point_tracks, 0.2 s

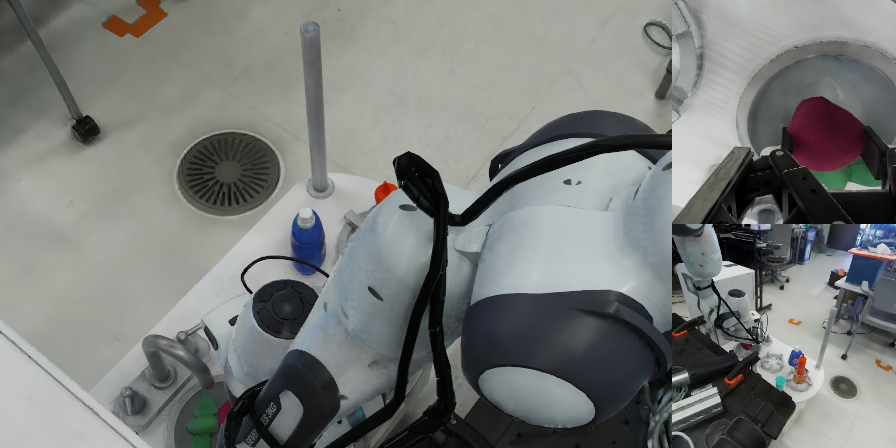R -121 249 1134, -22 50 84, -14 84 -53, 51. Camera 1146, 0 -53 -85
0: (255.7, 384.4, 1.033)
1: (248.3, 390.3, 1.153)
2: (237.4, 442.7, 1.115)

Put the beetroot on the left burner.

0: (261.2, 383.5, 1.026)
1: (251.5, 404.7, 1.135)
2: (246.9, 427.5, 1.118)
